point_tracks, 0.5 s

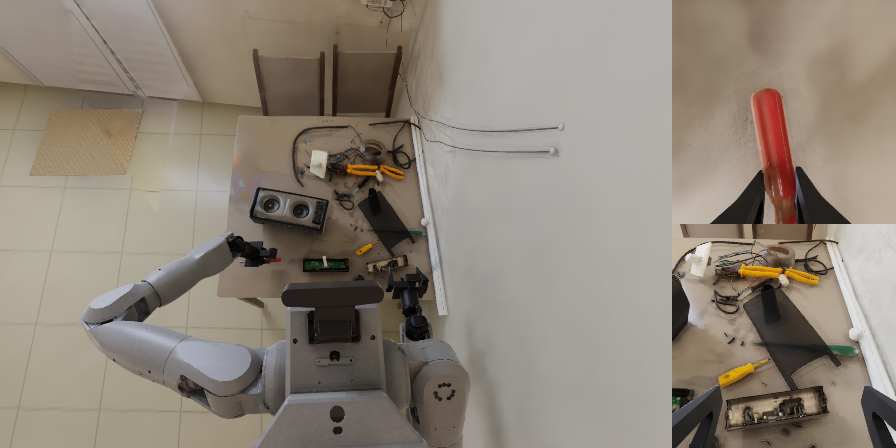R 235 163 1182, -4 -73 68, 100 -3 2, 89. L -284 148 1402, 41 36 84, -11 93 -34, 18. Camera 1413, 1 -33 -95
0: (410.2, 301.9, 1.100)
1: (388.1, 271.7, 1.180)
2: (419.5, 270.6, 1.183)
10: (248.5, 251.6, 1.302)
11: (266.0, 264.6, 1.396)
12: (267.7, 255.6, 1.409)

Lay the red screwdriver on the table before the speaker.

0: (410.2, 302.0, 1.100)
1: (388.1, 271.7, 1.181)
2: (419.5, 270.6, 1.183)
10: (249.2, 250.4, 1.315)
11: (267.0, 260.9, 1.412)
12: (267.8, 256.2, 1.419)
